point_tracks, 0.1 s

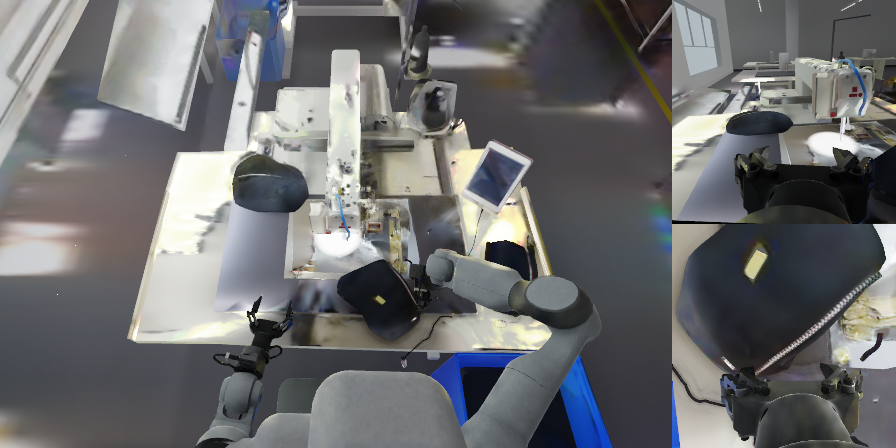R 275 246 1366, -7 44 90, 10 -89 44, 89. L -176 221 1180, 18 -70 69, 98 15 -10, 89. Camera 1350, -1 -48 -88
0: (426.2, 285.7, 1.259)
1: (416.5, 312.1, 1.342)
2: (416.9, 280.9, 1.390)
10: (264.1, 335.4, 1.097)
11: (294.4, 302.1, 1.174)
12: (258.5, 295.8, 1.185)

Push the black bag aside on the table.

0: (414.3, 285.6, 1.261)
1: (405.2, 312.1, 1.344)
2: (405.7, 281.0, 1.393)
